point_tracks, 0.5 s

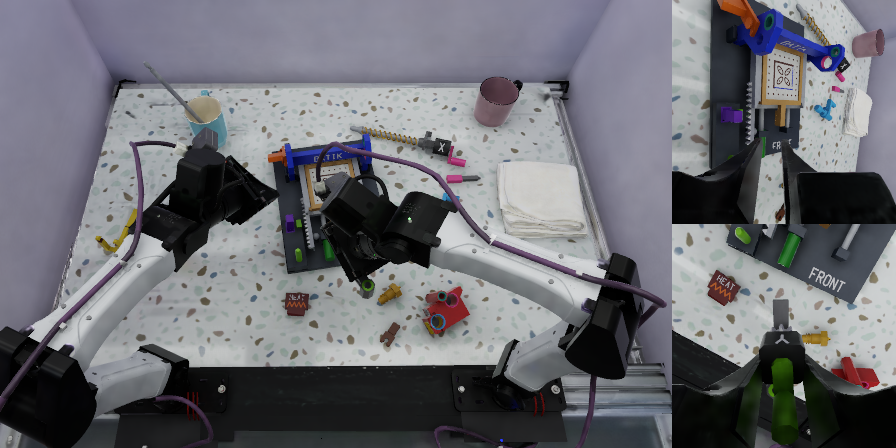R 34 62 852, -29 6 96, 83 -48 28, 36. L -124 -52 901, 35 -38 86, 72 -48 -51, 17. Camera 949, 0 -48 -88
0: (381.9, 260.8, 0.737)
1: (342.2, 268.5, 0.844)
2: (369.0, 252.0, 0.860)
10: (232.1, 219.5, 0.798)
11: (274.0, 189.8, 0.892)
12: (260.8, 200.2, 0.910)

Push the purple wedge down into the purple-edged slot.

0: (380.9, 261.4, 0.739)
1: (350.9, 262.9, 0.851)
2: (360.5, 257.0, 0.857)
10: (252.2, 200.8, 0.818)
11: (281.2, 200.3, 0.934)
12: (264.0, 207.2, 0.939)
